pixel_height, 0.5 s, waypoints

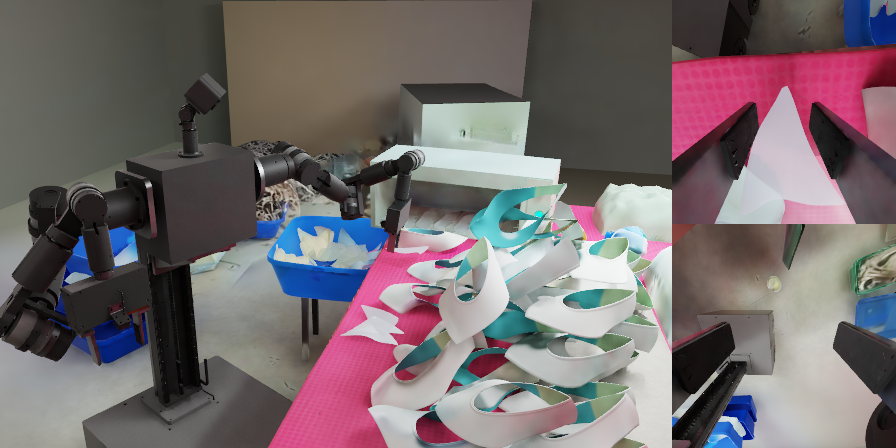R -441 647 1042, 5 100 0, -68 3 -73, 86. L 196 773 1893, -12 99 2, 35 2 94, 42. Base. Head 46 46. Camera 827, 0 34 94, 100 0 0

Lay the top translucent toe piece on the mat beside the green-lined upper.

R119348180 L393255016500499500497 B500500500 E500500
